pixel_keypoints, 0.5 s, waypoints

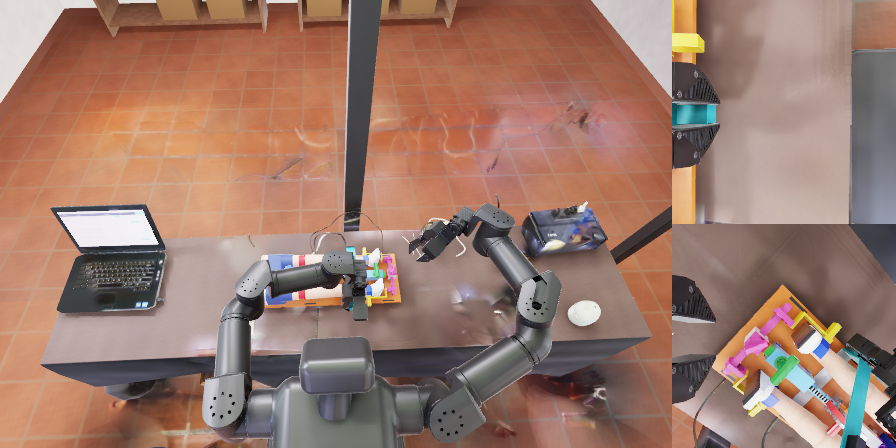R 282 105 1270, -30 47 83, -68 -72 16, 31. L 59 305 1341, 0 54 84, -100 4 -3, 18. Camera 1339, 0 -54 -84

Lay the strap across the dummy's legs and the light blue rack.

R598522500584550501576539499 L517603502513621502519621502
